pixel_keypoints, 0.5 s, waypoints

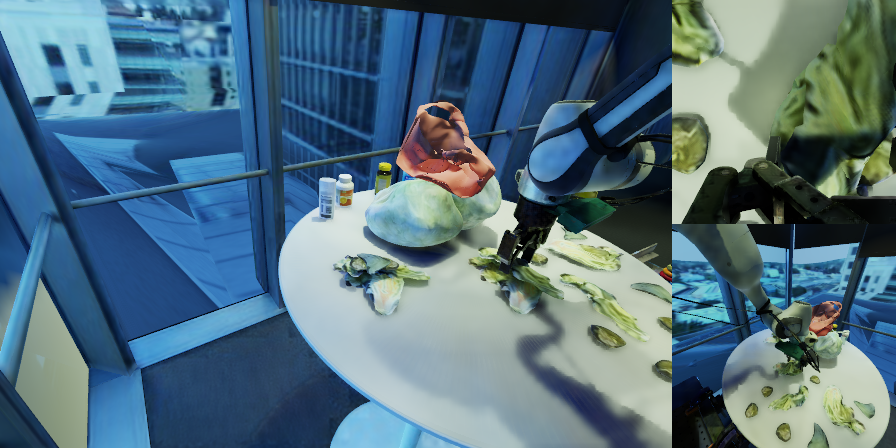R 397 92 721, -5 88 48, -84 22 -49, 80. Camera 444, 5 -87 -48

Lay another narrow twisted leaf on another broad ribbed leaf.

R693493509688554511661574507
